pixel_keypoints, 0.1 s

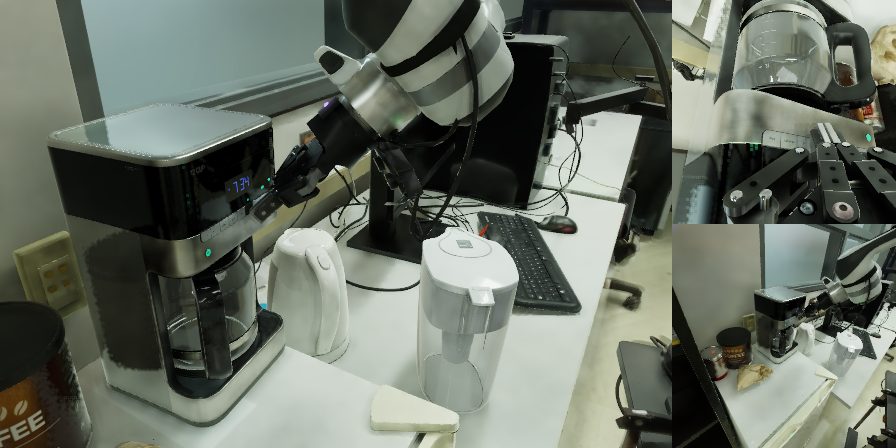R -91 -17 623, -72 66 21, 14 44 -89, 0. Camera 654, 0 -90 -44

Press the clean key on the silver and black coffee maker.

R493381497423477499422487499
